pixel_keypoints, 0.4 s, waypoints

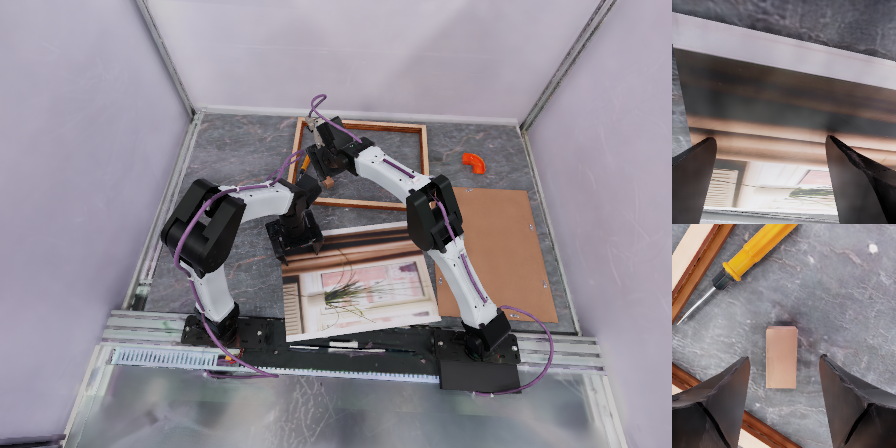R -29 -163 1058, -34 -14 93, 86 -45 25, 52. L -97 85 972, -1 50 87, 93 -31 19, 80. Camera 910, 1 -48 -88

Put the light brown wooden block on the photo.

R503430526478437523501422524
